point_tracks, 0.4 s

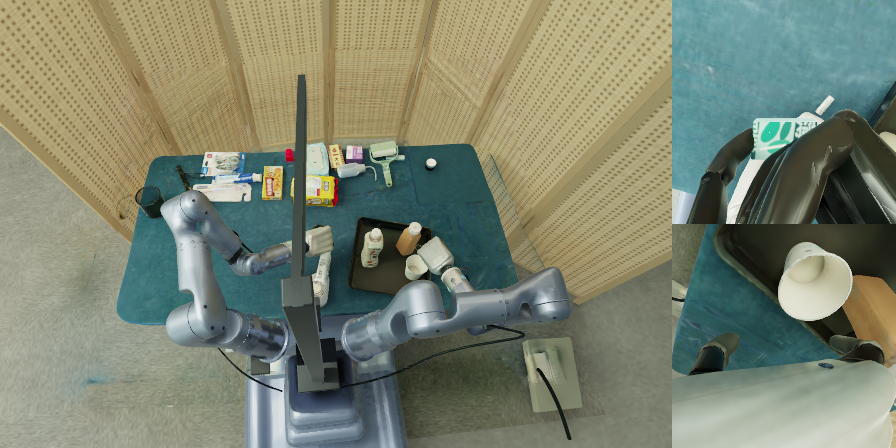R 319 122 1232, 24 26 94, -60 -72 35, 86, tips 1 76 143, -6 151 146, -16 79 90, -33 76 77, -52 81 73. L -69 70 1245, -10 24 96, 93 -32 18, 46, tips 3 79 139, 16 118 160, 23 70 97, 37 78 83, 50 83 70. Camera 1271, 1 -48 -88
0: (433.5, 254.8, 1.119)
1: (444.9, 273.8, 1.213)
2: (422.4, 249.3, 1.250)
3: (0.001, 0.076, 0.143)
4: (-0.006, 0.151, 0.146)
5: (-0.016, 0.079, 0.090)
6: (-0.033, 0.076, 0.077)
7: (-0.052, 0.081, 0.073)
10: (317.2, 237.6, 1.129)
11: (324.6, 241.9, 1.251)
12: (305.8, 248.5, 1.239)
13: (0.003, 0.079, 0.139)
14: (0.016, 0.118, 0.160)
15: (0.023, 0.070, 0.097)
16: (0.037, 0.078, 0.083)
17: (0.050, 0.083, 0.070)

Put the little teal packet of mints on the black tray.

0: (439.8, 251.1, 1.123)
1: (447.3, 274.3, 1.213)
2: (427.1, 248.9, 1.253)
10: (329.2, 245.9, 1.110)
11: (329.9, 251.7, 1.228)
12: (324.1, 253.4, 1.225)
